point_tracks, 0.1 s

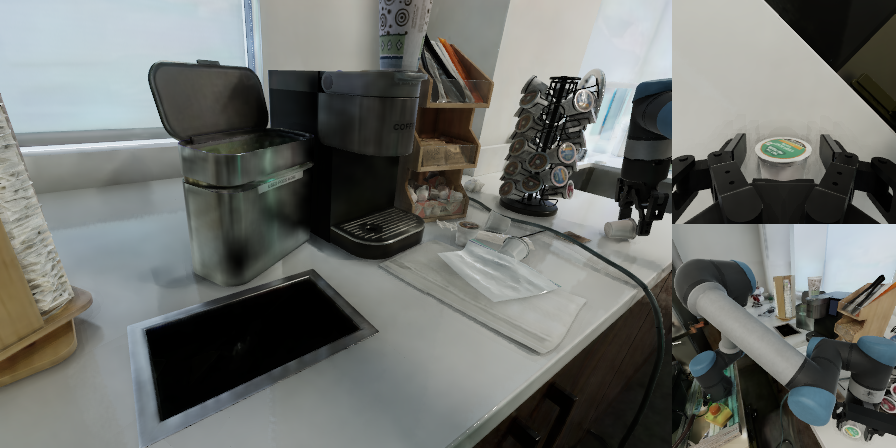R 677 -1 743, 15 92 37, -22 39 -89, 64. Camera 320, 4 -91 -41
0: (643.8, 172.2, 0.699)
1: (623.1, 216.9, 0.780)
2: (645.0, 231.3, 0.705)

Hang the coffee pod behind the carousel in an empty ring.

0: (643.6, 171.9, 0.699)
1: (623.4, 216.9, 0.778)
2: (644.2, 230.6, 0.707)
